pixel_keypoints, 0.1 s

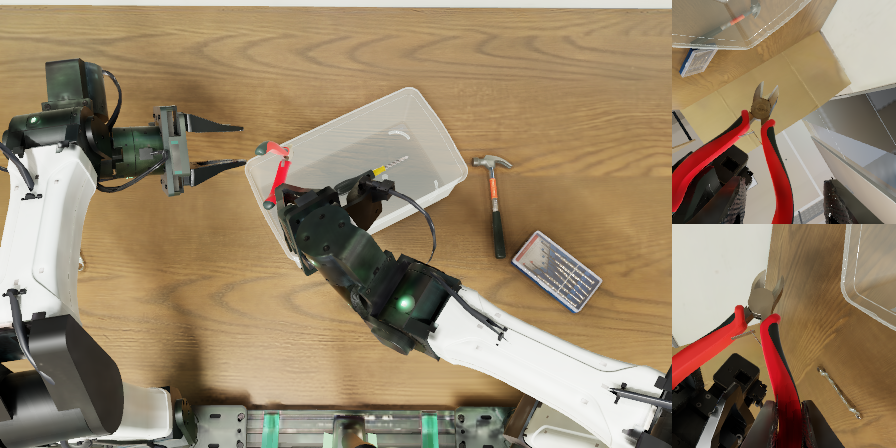R -64 -35 707, -53 -54 65, 18 68 71, 12. L -124 -97 697, 91 -12 39, -2 -97 -24, 38. Camera 903, 0 -31 -95

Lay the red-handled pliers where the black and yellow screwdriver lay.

R539547502482463512486478500 L282399489383352495386417498
